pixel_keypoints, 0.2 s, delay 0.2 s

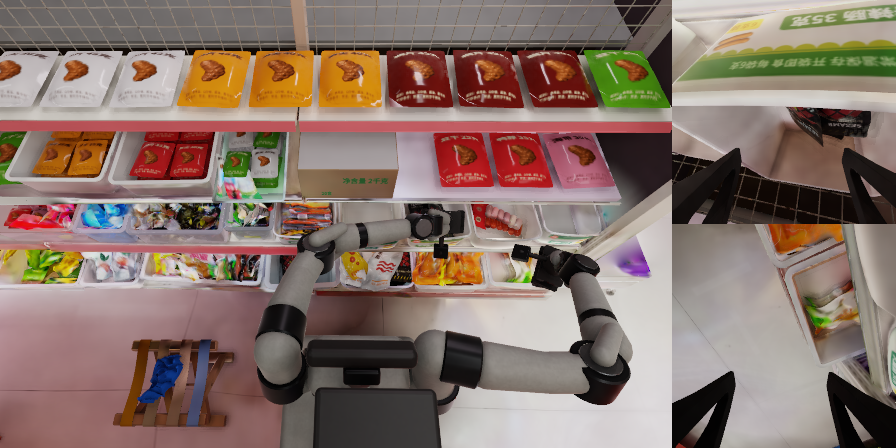R 590 145 1107, 5 37 93, 41 -86 32, 69. L 334 -16 1199, 25 -11 96, -97 -5 25, 79. Camera 1592, -1 -47 -88

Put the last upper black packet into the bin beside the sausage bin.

R721557500698597499705552501 L599509452581502459617513455
